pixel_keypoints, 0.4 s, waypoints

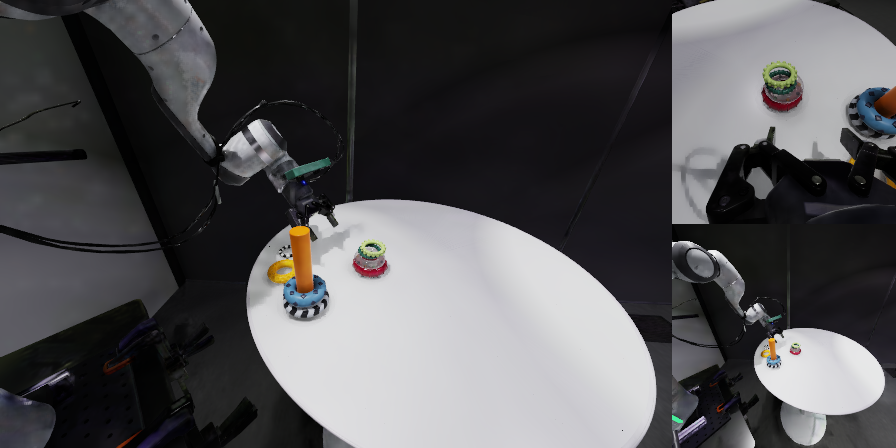R -25 25 660, 58 81 -4, -61 41 -68, 88. Camera 428, -2 -88 -48

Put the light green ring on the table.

R497456453535498463512526445
